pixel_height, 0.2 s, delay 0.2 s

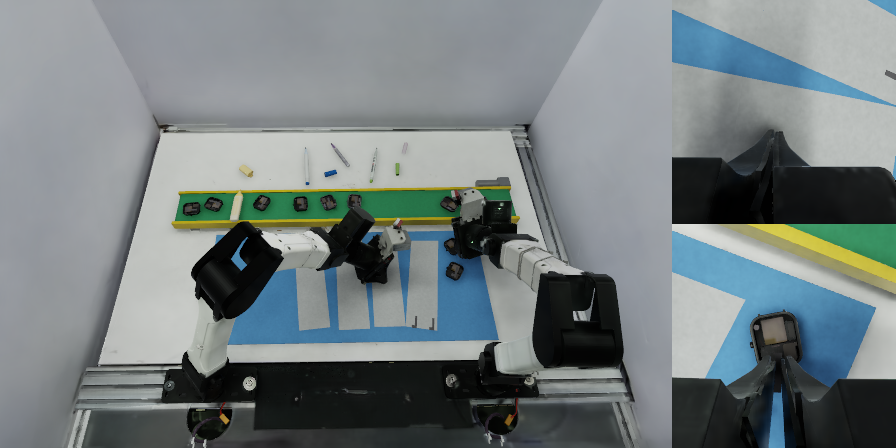R 307 920 491, -21 77 60, 94 0 33, 3. L 114 940 409, 76 64 -4, 17 -26 -95, 0. Camera 962, -1 86 52, 100 1 0

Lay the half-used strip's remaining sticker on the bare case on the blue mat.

R457238049508495503497 L383279019499500502500
